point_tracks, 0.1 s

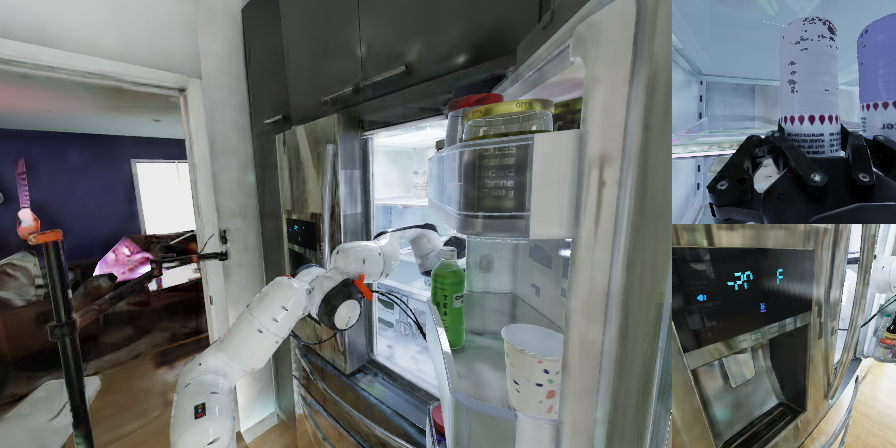R 513 152 1067, 51 25 82, -84 -5 54, 59. Camera 661, -4 -99 -15
0: (465.8, 259.3, 0.968)
1: (481.3, 265.0, 1.045)
2: (458.7, 262.5, 1.088)

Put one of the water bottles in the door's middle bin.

0: (457.9, 259.6, 0.939)
1: (469.9, 265.9, 1.023)
2: (458.5, 264.4, 1.045)
